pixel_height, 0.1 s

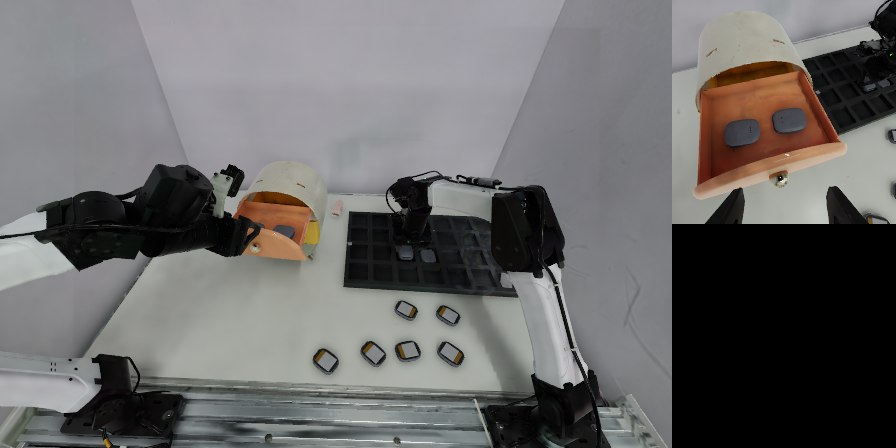R 220 627 613, 1 99 17, -100 0 6, 43. L -176 379 424, 34 57 75, 91 0 -41, 57. Camera 672, 1 66 75, 100 -2 0

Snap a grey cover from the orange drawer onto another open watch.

R406250040500500500490 L251214310496536503501
